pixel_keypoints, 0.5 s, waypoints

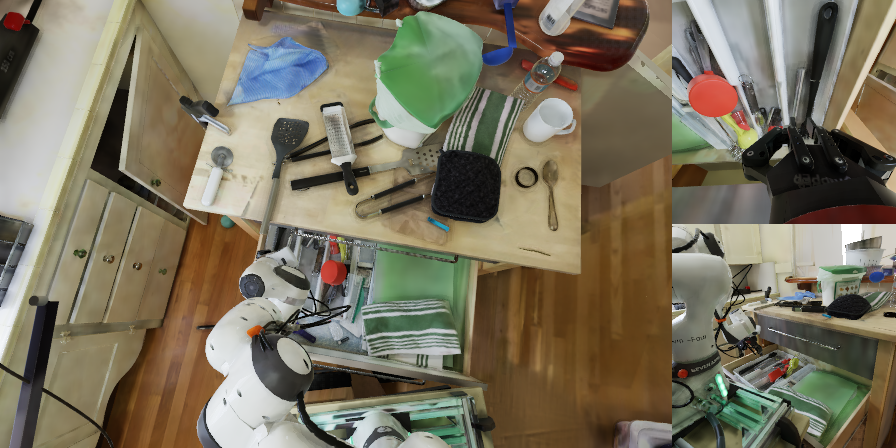R -185 103 1214, 7 -15 99, -96 -27 2, 26. Camera 914, 0 -24 -97

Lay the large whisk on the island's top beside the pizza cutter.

R439557524452545522442540521
